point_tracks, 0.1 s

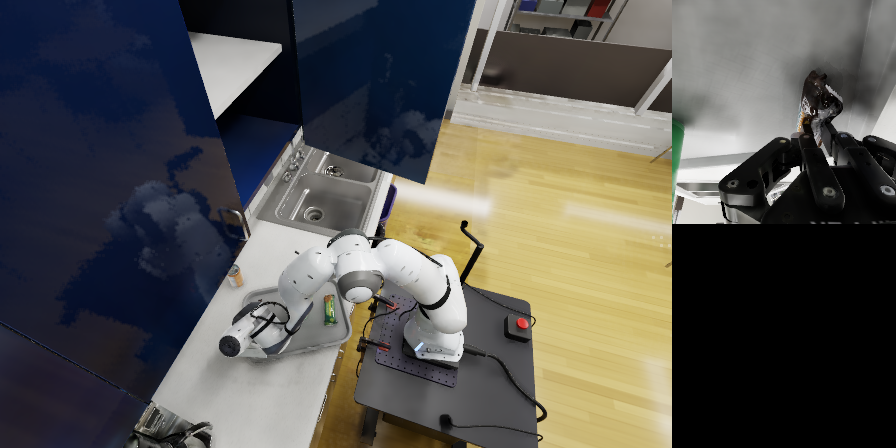R -315 367 1343, 1 0 100, -100 -1 1, 16. Camera 1287, 0 -64 -76
0: (249.3, 324.8, 1.223)
1: (261.8, 315.9, 1.343)
2: (252.8, 315.8, 1.343)

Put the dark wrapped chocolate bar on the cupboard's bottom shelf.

0: (248.8, 324.0, 1.217)
1: (259.1, 315.0, 1.337)
2: (254.0, 315.1, 1.337)
